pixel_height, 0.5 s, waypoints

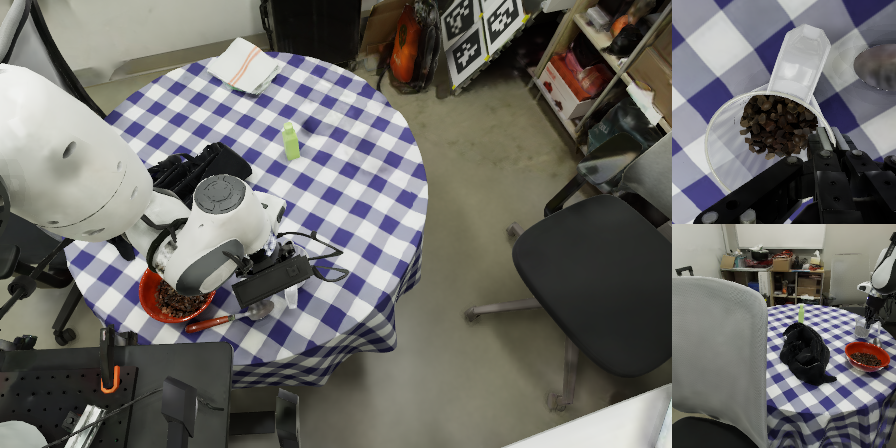R -133 847 323, 8 100 4, -91 9 -40, 4. Camera 921, 0 89 46, 100 0 0

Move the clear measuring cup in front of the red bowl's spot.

R274272071500501499496
